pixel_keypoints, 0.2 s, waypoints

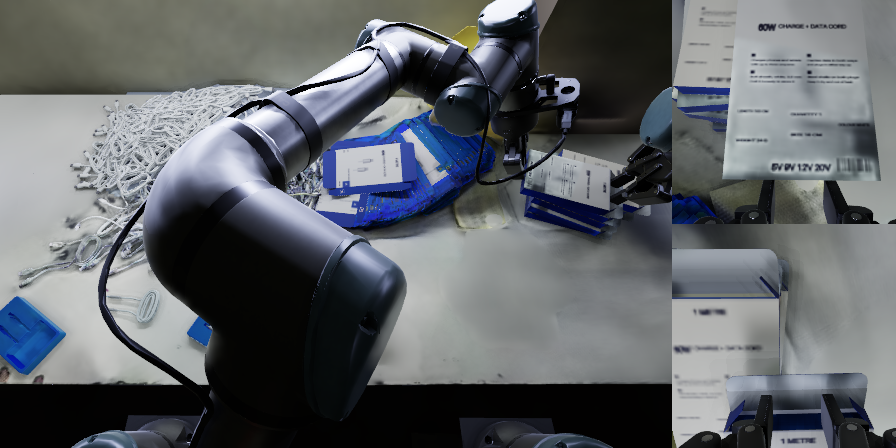R 527 -63 695, -20 40 89, -34 83 -45, 35. L 360 -112 731, 42 56 71, -34 83 -45, 35. Camera 768, -1 -47 -88

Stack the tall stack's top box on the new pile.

R824408486760446486760478489 L660361473664444481666415478
